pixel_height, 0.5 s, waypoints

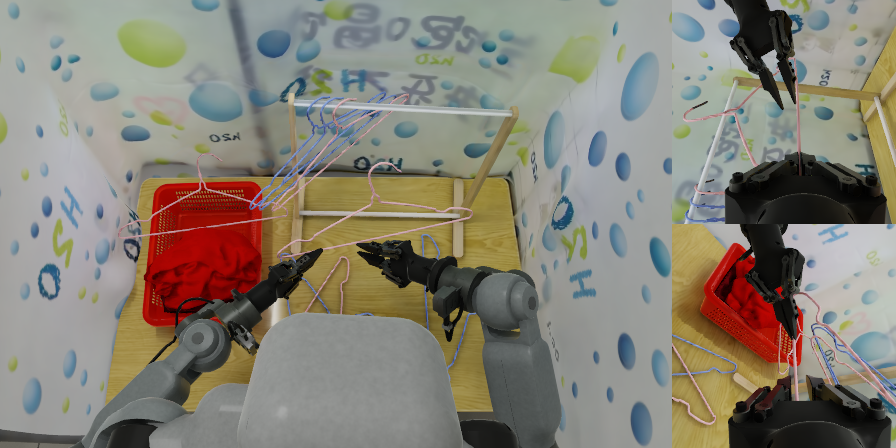R 50 1050 376, -76 47 45, -13 -79 60, 20. L -35 1070 378, 75 8 66, 3 99 -16, 4. Camera 1352, 0 93 38, 100 0 0

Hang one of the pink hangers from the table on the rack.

R355278296487502505501 L310233279515479503496
